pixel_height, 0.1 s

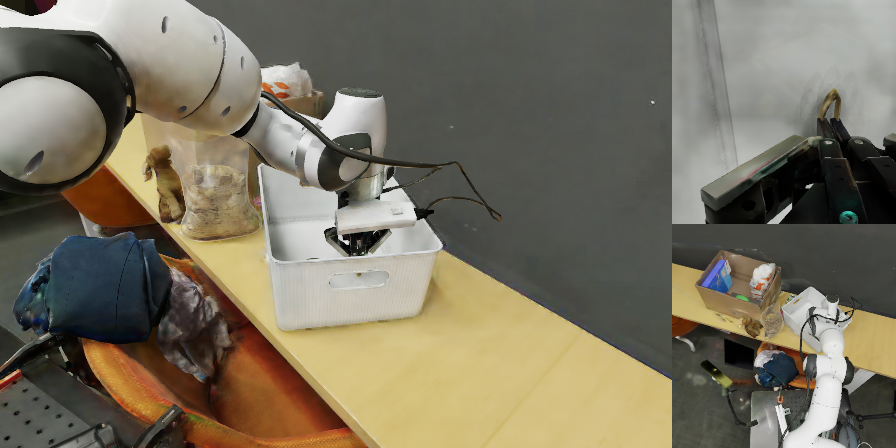R 66 511 665, 6 100 5, -98 7 -18, 5. Camera 549, 2 54 84, 100 -5 0

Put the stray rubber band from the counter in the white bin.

R358262035501499500495
